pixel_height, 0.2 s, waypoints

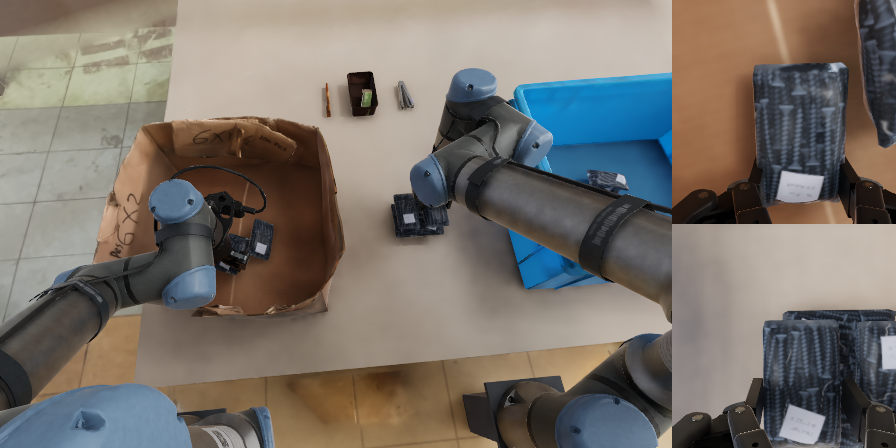R 246 759 374, 3 97 -26, -100 1 -8, 55. L -236 814 244, 2 100 -3, 96 -3 -28, 48. Camera 835, 2 92 39, 100 -2 0

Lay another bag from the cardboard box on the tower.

R437202088501499501499 L224263023500500500460
